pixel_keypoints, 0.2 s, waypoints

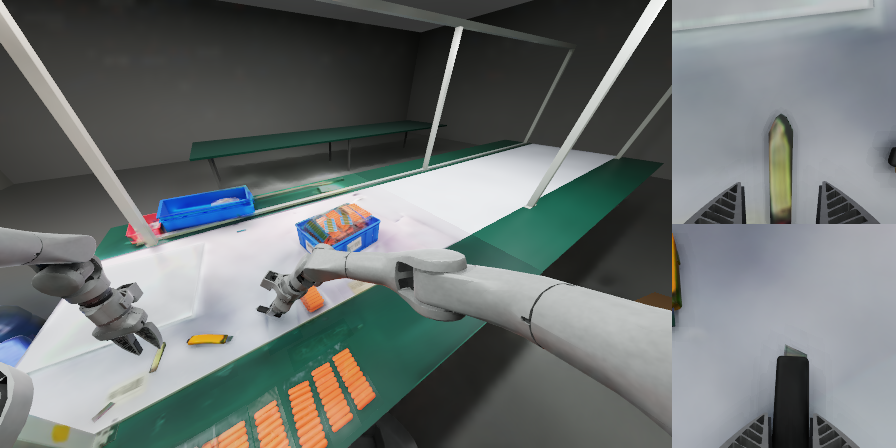R -252 331 745, -54 61 58, 24 -55 80, 23. L -601 394 622, 3 85 52, 95 -19 26, 45. Base. Camera 733, -2 -83 -56

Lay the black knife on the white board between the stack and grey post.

R447613507433636513438626501 L292651500328676502300689498 B500500500
